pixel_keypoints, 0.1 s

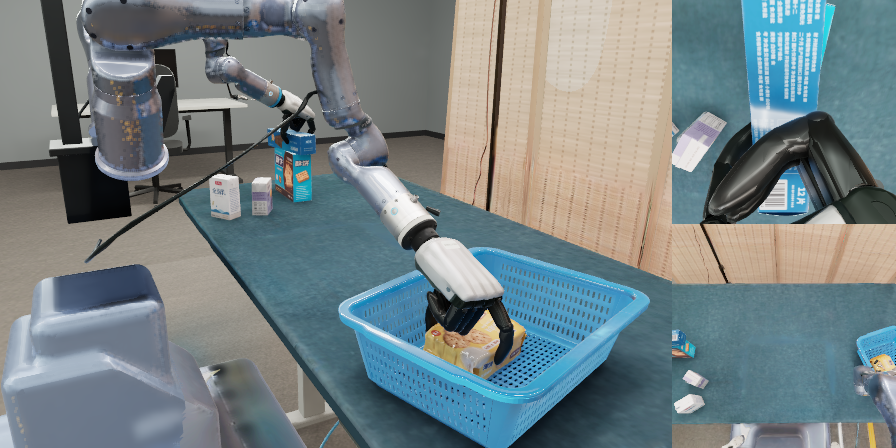R 166 157 731, 19 87 46, 68 22 -70, 93, tips -26 75 134, -32 152 135, -34 78 85, -46 79 69, -62 78 62. L -116 -235 1559, 2 96 29, 84 -17 51, 41, tips 21 93 118, 39 128 133, 37 79 83, 48 81 66, 63 82 57. Camera 414, 0 -95 -30

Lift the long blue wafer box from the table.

R615565500589653503663702497t500501500i500500500 L457312500462376493456377507
